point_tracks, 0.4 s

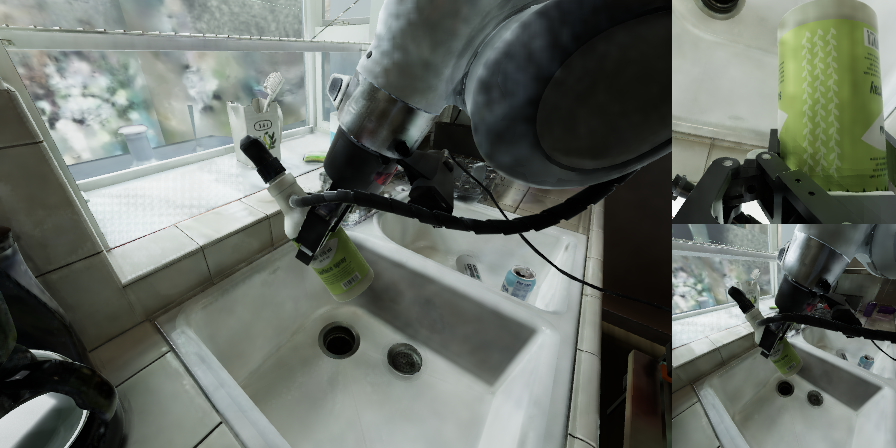R -27 25 385, -40 69 61, -40 46 -79, 67. Camera 396, 1 -85 -53
0: (354.0, 173.6, 0.312)
1: (329.8, 227.3, 0.419)
2: (301.4, 259.7, 0.350)

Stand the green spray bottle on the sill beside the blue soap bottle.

0: (317.1, 145.9, 0.348)
1: (272.9, 188.0, 0.434)
2: (256.4, 200.8, 0.396)
